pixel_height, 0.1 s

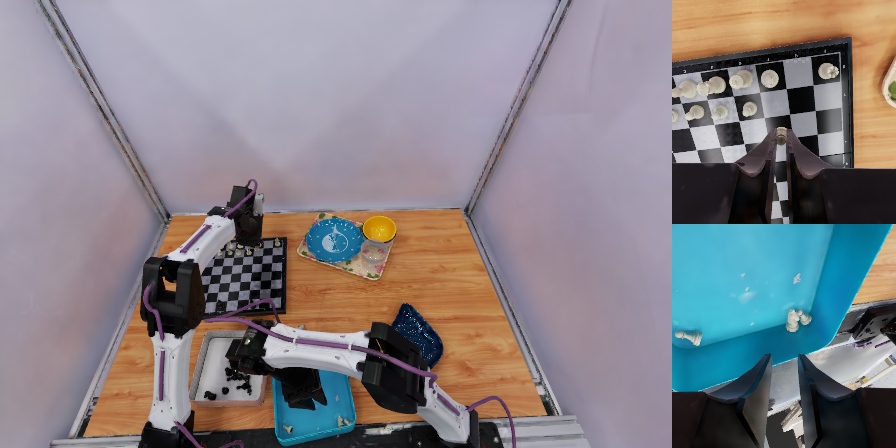R -33 795 187, 39 92 2, 89 -38 24, 24. L -244 797 638, 4 83 55, 100 -1 -6, 8. Camera 886, 1 74 67, 100 -1 0

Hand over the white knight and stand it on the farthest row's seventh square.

R322399093500503496499 L255235103510499501493
